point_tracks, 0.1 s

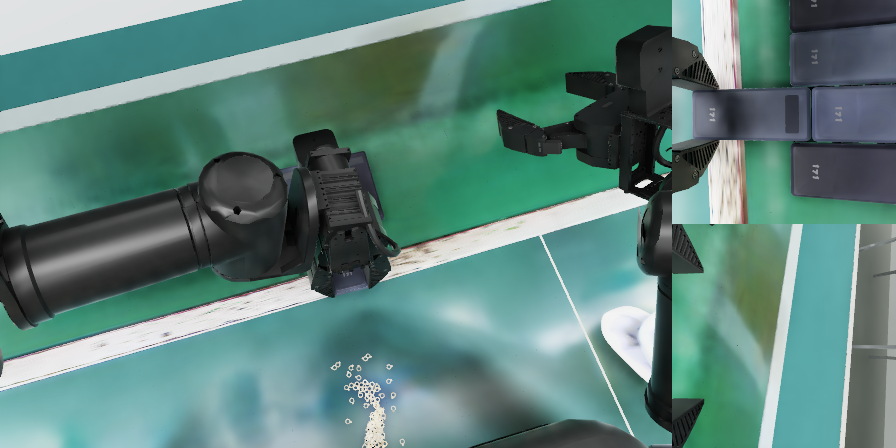R 251 -168 728, -42 -42 80, 86 -47 20, 108. L 18 78 744, 4 49 87, 97 -23 8, 47. Camera 743, 0 -36 -93
0: (597.2, 122.4, 0.632)
1: (486.2, 118.3, 0.716)
2: (562.5, 77.5, 0.741)
10: (347.7, 240.3, 0.640)
11: (373.3, 275.6, 0.747)
12: (325.6, 287.2, 0.741)

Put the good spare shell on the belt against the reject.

10: (342.4, 222.1, 0.649)
11: (362.3, 259.9, 0.756)
12: (327.0, 268.4, 0.752)
